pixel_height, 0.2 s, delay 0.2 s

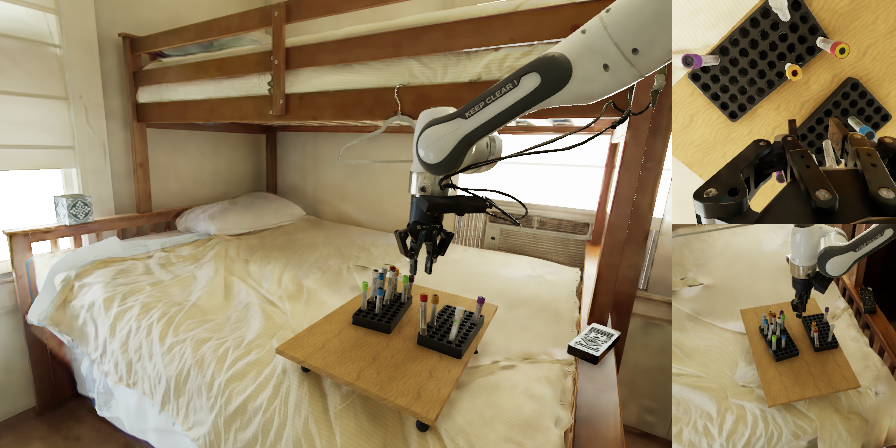R 200 272 776, -2 100 -2, -96 -3 -27, 34. Camera 617, 1 22 98, 100 -3 0

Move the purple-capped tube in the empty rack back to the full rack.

R477277338501498507501
